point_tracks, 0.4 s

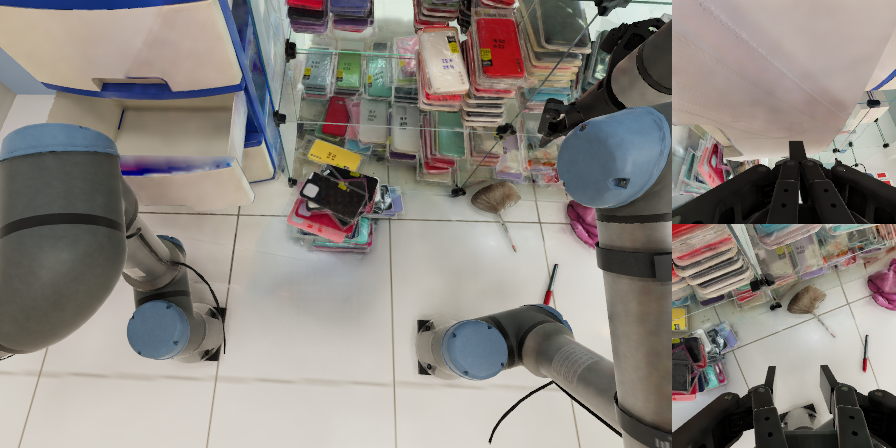R 376 -134 577, 6 18 98, 93 35 -12, 40. L -466 -32 678, 75 -64 18, 2 -26 -97, 0. Camera 945, 1 -33 -94
0: (610.3, 108.3, 0.459)
1: (540.9, 138.8, 0.581)
2: (576.4, 150.2, 0.574)
10: (46.4, 247.2, 0.656)
11: (97.8, 206.4, 0.668)
12: (104.4, 209.5, 0.688)

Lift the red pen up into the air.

0: (610.3, 108.2, 0.459)
1: (540.7, 138.8, 0.581)
2: (576.5, 150.2, 0.574)
10: (14.8, 234.0, 0.584)
11: (77.5, 188.4, 0.616)
12: (85.0, 194.9, 0.633)
